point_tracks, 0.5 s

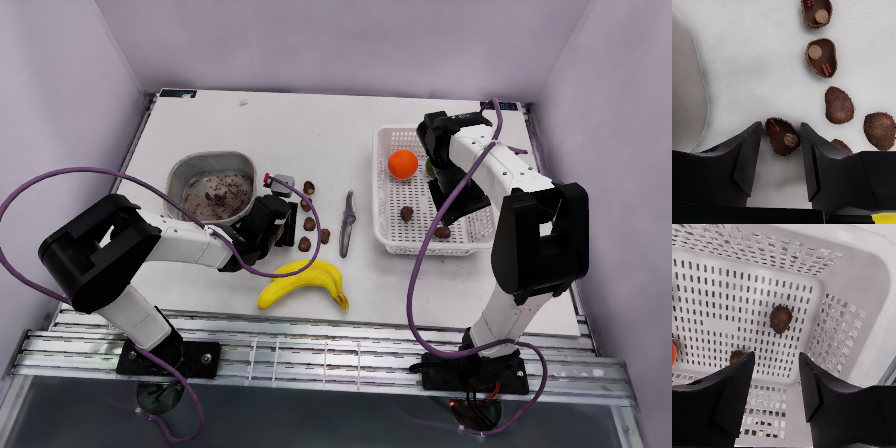R 240 -25 849, 41 43 80, 14 84 -52, 46. L -129 2 938, 16 -38 91, 98 18 -10, 43. Camera 821, -1 -52 -85
0: (435.2, 184.3, 0.753)
1: (442.6, 200.0, 0.866)
2: (451.3, 225.3, 0.832)
10: (266.0, 246.5, 0.829)
11: (294.9, 227.3, 0.935)
12: (269.6, 222.6, 0.941)

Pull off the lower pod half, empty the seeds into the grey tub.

0: (435.7, 194.5, 0.799)
1: (447.4, 212.7, 0.906)
2: (448.8, 237.5, 0.870)
10: (260.5, 247.4, 0.791)
11: (291.1, 221.9, 0.892)
12: (264.3, 217.5, 0.898)
